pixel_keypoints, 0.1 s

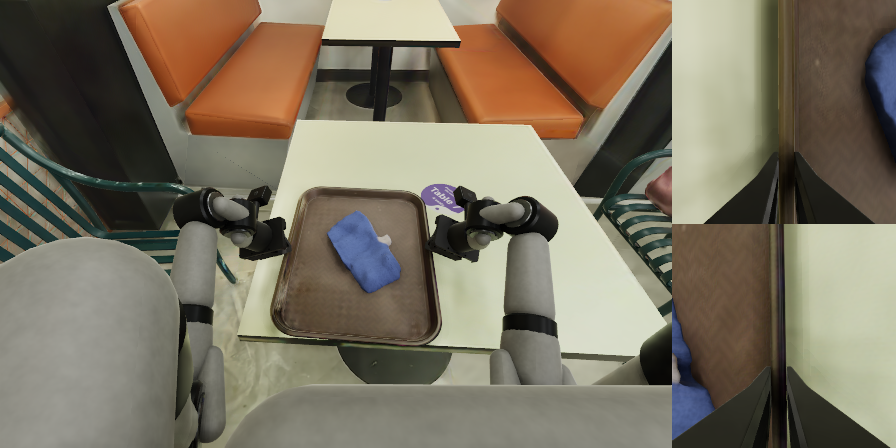R 207 48 722, -34 23 91, 90 36 25, 10. L -110 52 722, 42 29 86, 90 -24 -36, 10. Base. Camera 589, 0 -69 -72

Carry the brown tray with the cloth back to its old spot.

R633519508591533509598537505 L417518508456537509447540504
